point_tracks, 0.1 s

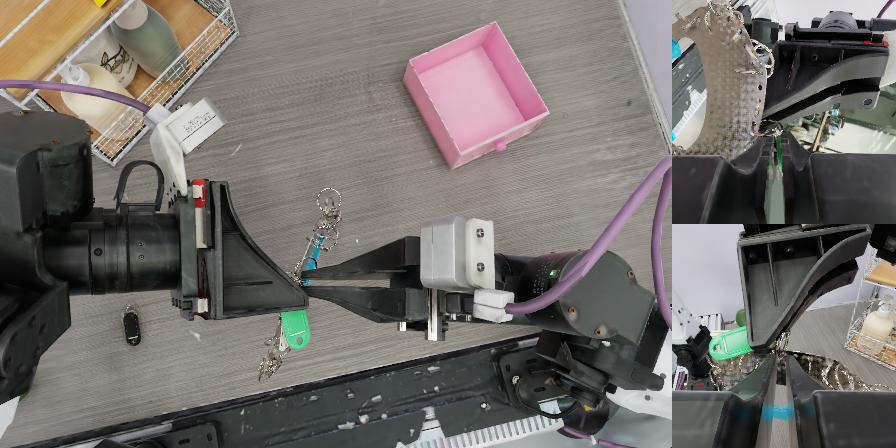R -17 49 423, -99 -7 -12, 4 -98 20, 10. L -38 54 408, 91 -2 42, 41 -10 -91, 4. Camera 764, 0 -18 -98
0: (451.9, 289.7, 0.437)
1: (314.8, 300.0, 0.420)
2: (316.7, 264.4, 0.426)
10: (130.7, 302.2, 0.358)
11: (294.2, 290.4, 0.397)
12: (284.5, 289.7, 0.419)

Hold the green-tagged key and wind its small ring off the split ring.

0: (451.9, 289.6, 0.437)
1: (314.8, 300.2, 0.420)
2: (316.7, 264.1, 0.426)
10: (130.7, 302.2, 0.358)
11: (293.3, 290.3, 0.399)
12: (285.3, 289.8, 0.417)
